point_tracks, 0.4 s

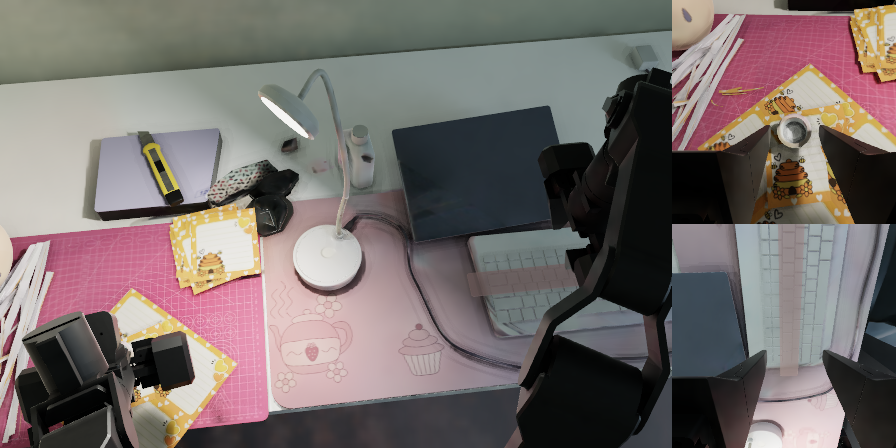R 286 25 729, 1 48 88, 11 87 -47, 52. L -280 168 743, -26 -13 96, 95 -21 23, 45. Camera 773, 0 -48 -88
0: (603.1, 193.6, 0.624)
1: (556.8, 218.7, 0.746)
2: (573.7, 270.0, 0.712)
10: (104.5, 395.4, 0.628)
11: (141.8, 350.0, 0.750)
12: (89.0, 363.2, 0.735)

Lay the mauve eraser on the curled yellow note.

0: (603.2, 193.6, 0.624)
1: (556.9, 218.5, 0.746)
2: (573.9, 270.2, 0.712)
10: (115.2, 348.4, 0.610)
11: (159.9, 310.1, 0.732)
12: (105.0, 317.4, 0.721)
